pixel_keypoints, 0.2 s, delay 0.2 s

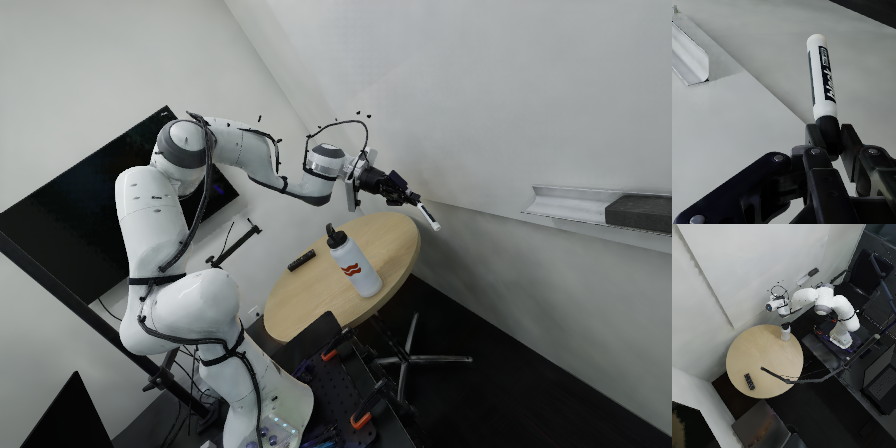R 223 -69 918, 79 44 -43, 11 58 80, 17. Camera 647, -53 -77 -36

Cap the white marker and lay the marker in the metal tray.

R556440434598457432597466416
